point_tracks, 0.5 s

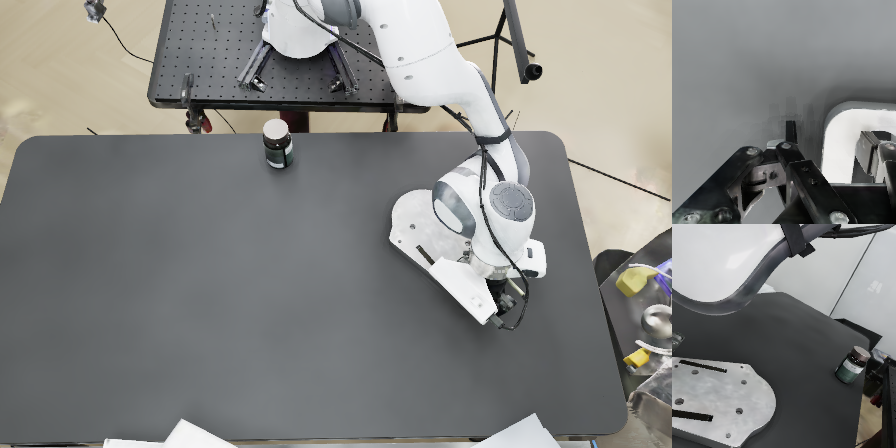R 290 162 1144, 5 58 81, -61 -63 49, 45. Camera 1109, 0 -45 -89
0: (488.2, 273.5, 1.047)
1: (490.4, 314.9, 1.128)
2: (466.9, 292.5, 1.160)

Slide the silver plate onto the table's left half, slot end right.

0: (484.6, 281.5, 1.040)
1: (486.4, 322.9, 1.121)
2: (464.1, 299.5, 1.154)
